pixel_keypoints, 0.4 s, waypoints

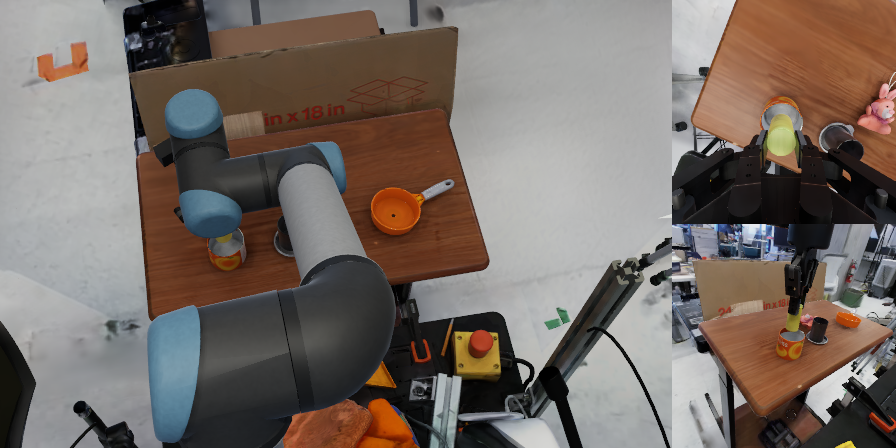R -191 -10 1410, 1 48 88, 80 -53 29, 27. Camera 1364, 0 -48 -88

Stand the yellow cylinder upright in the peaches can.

R378445515378509516394494512
